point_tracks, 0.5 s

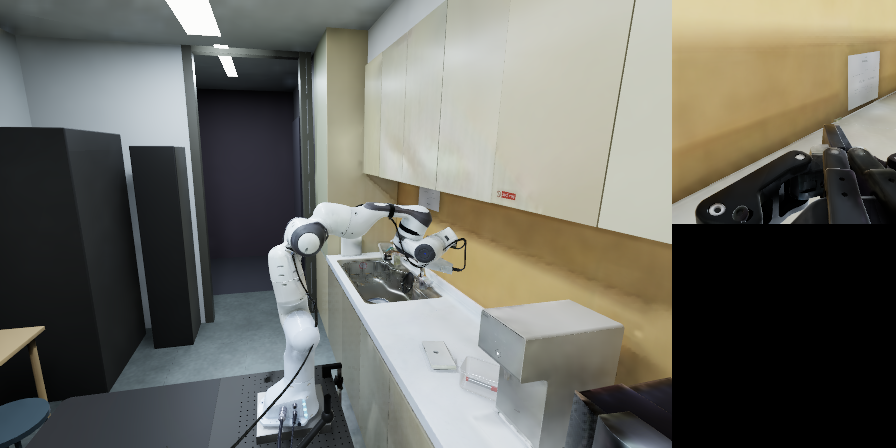R 467 66 1455, 49 -10 87, -86 -19 46, 0. Camera 863, 0 -98 -21
0: (438.6, 243.6, 1.351)
1: (447.2, 240.0, 1.451)
2: (442.5, 239.0, 1.460)

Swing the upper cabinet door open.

0: (449.8, 225.0, 1.422)
1: (452.7, 211.7, 1.516)
2: (448.0, 211.3, 1.522)
